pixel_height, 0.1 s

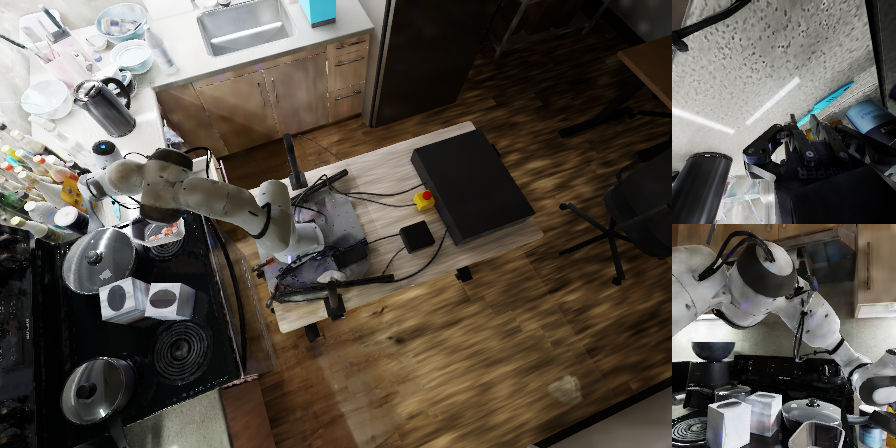R -938 1230 674, -40 91 4, -37 -12 -92, 30. Camera 1254, 0 93 38, 100 0 0

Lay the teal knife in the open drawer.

R117188026500499502499
